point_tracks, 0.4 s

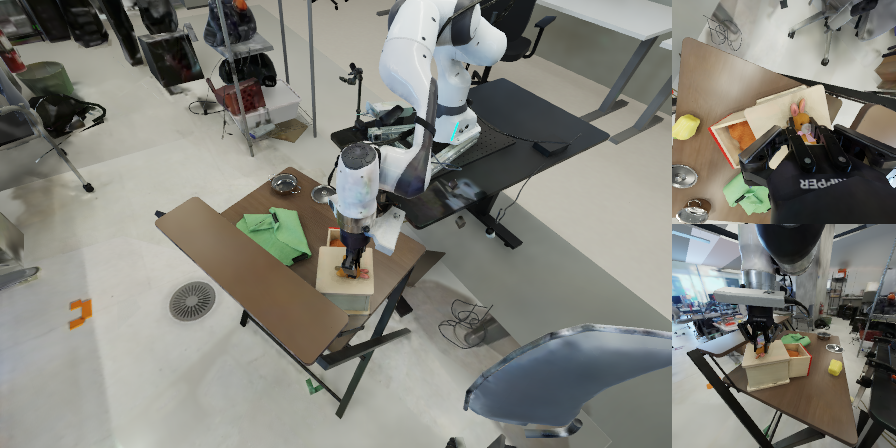R 48 118 901, 2 74 68, -32 65 -69, 31. Camera 895, 0 -65 -76
0: (355.2, 236.6, 0.819)
1: (357.3, 262.3, 0.918)
2: (351.7, 276.7, 0.883)

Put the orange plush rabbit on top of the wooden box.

0: (353.0, 238.8, 0.814)
1: (354.4, 264.0, 0.913)
2: (348.2, 278.4, 0.879)
